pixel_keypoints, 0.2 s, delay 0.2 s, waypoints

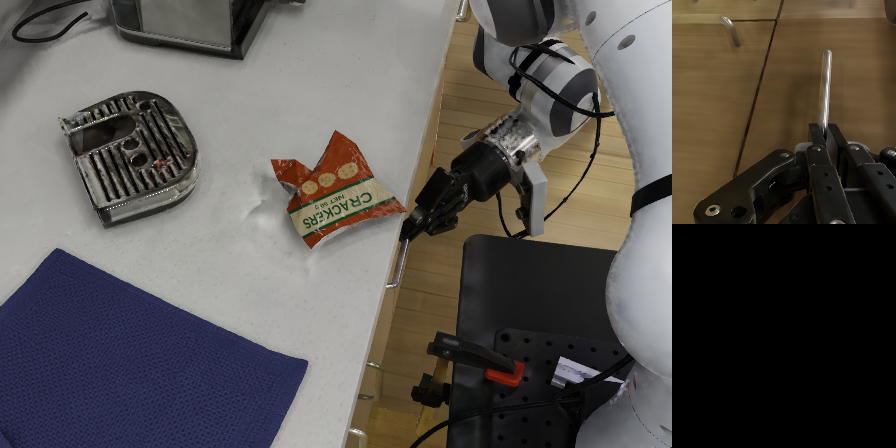R 96 12 1151, -76 61 -22, -16 -51 -85, 9. Camera 968, 0 -63 -77

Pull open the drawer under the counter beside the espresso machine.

R676450490615535486614525492
